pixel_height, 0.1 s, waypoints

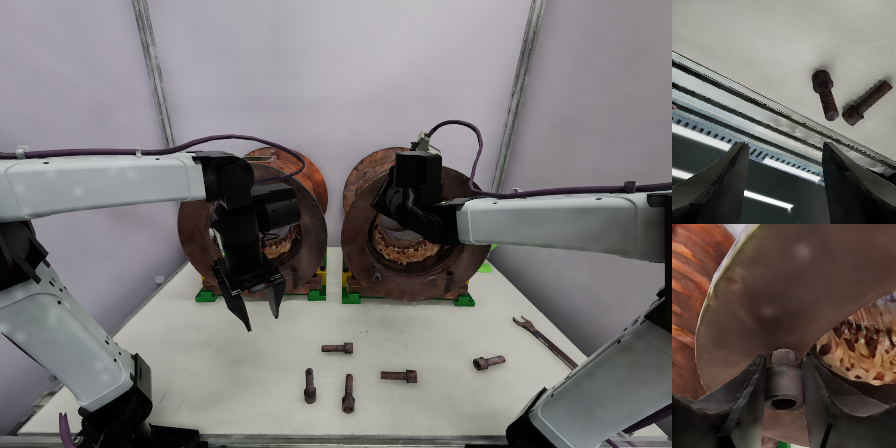R 113 183 611, 2 2 100, 90 44 -3, 21. L -133 324 382, -2 99 15, 82 -6 56, 44. Camera 500, 0 37 93, 100 0 0

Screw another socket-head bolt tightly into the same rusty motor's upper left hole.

R385200317500501503479 L259316175500500500501
